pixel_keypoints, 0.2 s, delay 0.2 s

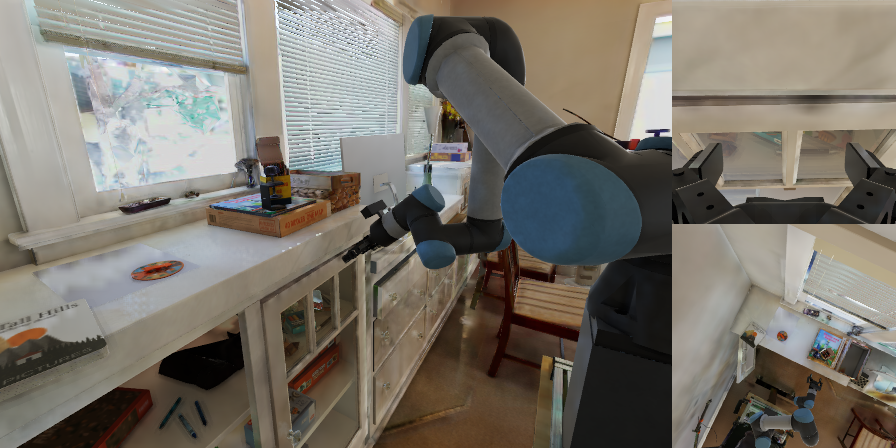R 51 88 945, -61 52 59, 56 -25 79, 84. Camera 270, -4 -96 -28

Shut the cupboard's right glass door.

R547512498508552495528534502
